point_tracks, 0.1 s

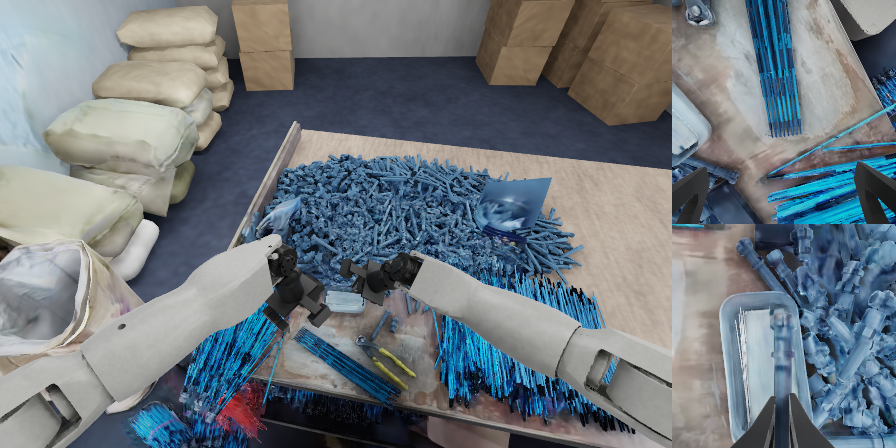R 54 178 906, -53 35 77, 23 -82 52, 8. L -84 215 786, 15 73 67, -67 57 -47, 89. Base. Camera 873, 0 -66 -75
0: (383.8, 279.5, 0.813)
1: (354.6, 294.0, 0.899)
2: (356.7, 284.3, 0.914)
10: (288.0, 284.1, 0.706)
11: (283.3, 331.6, 0.760)
12: (316.8, 299.2, 0.812)
base: (0.000, 0.000, 0.000)

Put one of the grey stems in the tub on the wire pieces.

0: (381.7, 278.9, 0.819)
1: (353.0, 293.3, 0.904)
2: (353.9, 286.5, 0.915)
10: (290.5, 283.6, 0.706)
11: (283.5, 330.2, 0.761)
12: (318.4, 299.9, 0.811)
